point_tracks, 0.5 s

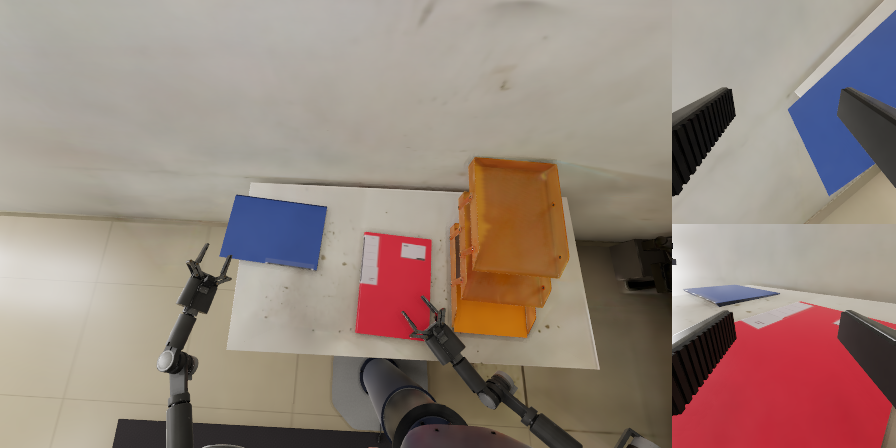R 245 257 1020, -59 -75 30, 81 -56 18, 74. L -370 82 1002, 24 -86 46, 69 48 54, 74. Camera 1119, 0 -29 -96
0: (437.7, 335.7, 0.983)
1: (400.9, 312.8, 1.011)
2: (423.2, 295.0, 1.028)
10: (202.5, 285.7, 0.947)
11: (231.9, 256.3, 1.027)
12: (205.5, 243.2, 0.977)

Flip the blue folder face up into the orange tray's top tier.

0: (437.7, 335.7, 0.983)
1: (400.8, 312.8, 1.011)
2: (423.3, 295.0, 1.028)
10: (196.7, 287.4, 0.981)
11: (223.7, 258.9, 1.069)
12: (200.8, 246.0, 1.005)
